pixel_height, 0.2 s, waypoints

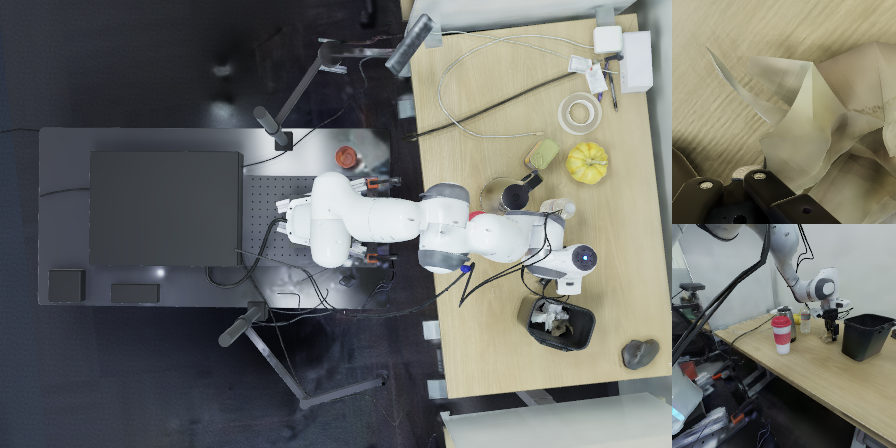R 628 1971 -145, 4 99 -16, 69 9 72, 72. Camera 1997, -2 100 0, 100 2 0

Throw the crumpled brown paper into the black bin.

R554271073499500500460
